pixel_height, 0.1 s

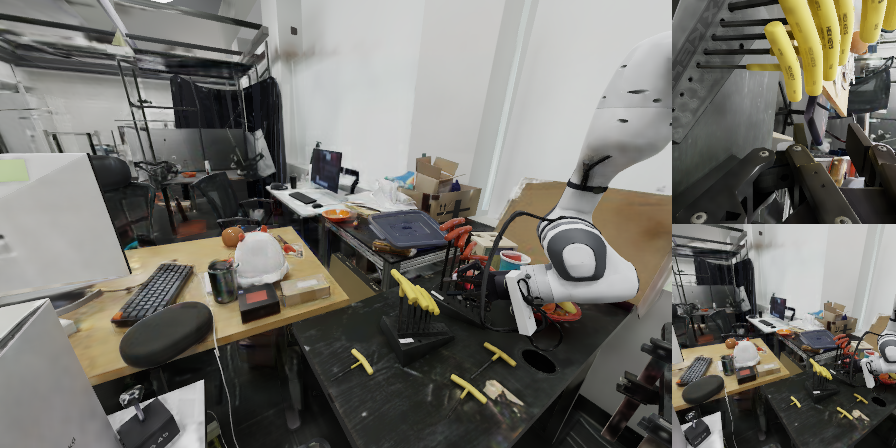R 326 412 585, -77 40 50, -27 -91 31, 35. Camera 569, 0 36 93, 100 -1 0

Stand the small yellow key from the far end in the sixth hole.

R450286160500499500500
